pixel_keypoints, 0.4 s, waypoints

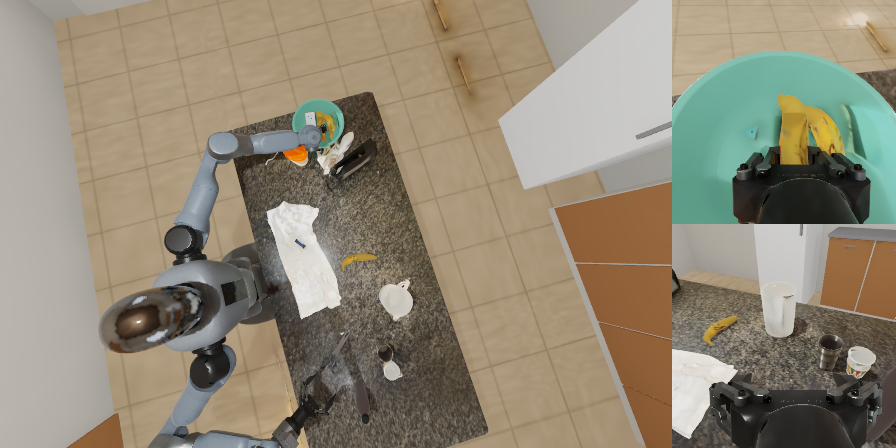R -35 613 1013, 63 -45 63, 64 76 -9, 103. L -82 -508 1364, 9 -46 88, 99 -5 -13, 33. Camera 1329, 0 -13 -99

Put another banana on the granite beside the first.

L484347420493343425485344426
